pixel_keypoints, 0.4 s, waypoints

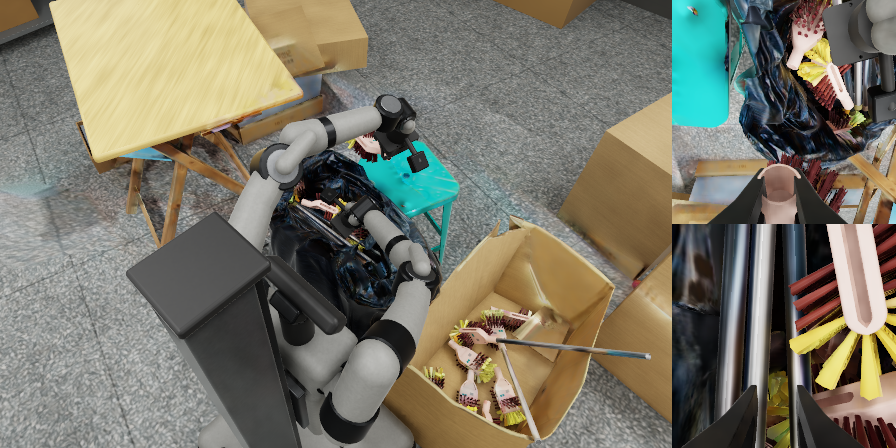R 6 9 1468, -37 26 89, 64 -62 45, 20. L 132 -180 1272, -19 43 88, -82 43 -38, 13. Camera 1695, 0 -60 -80

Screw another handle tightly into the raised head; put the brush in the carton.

R516496492492521486502509492 L564356500546400501554395499
